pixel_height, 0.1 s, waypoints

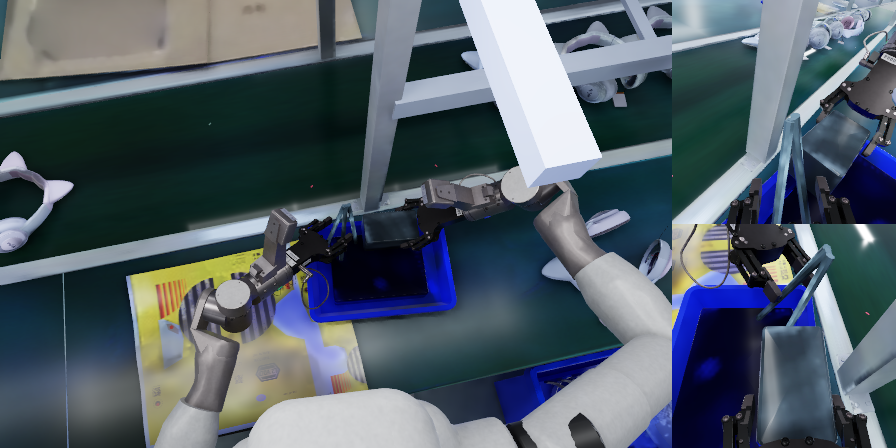R 141 975 336, -76 64 -7, -10 0 100, 70. L 1 959 323, 72 31 62, 69 -23 -68, 51. Camera 1072, 0 94 33, 100 0 0

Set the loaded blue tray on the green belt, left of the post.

R413224111500499500501 L335232116500499500501
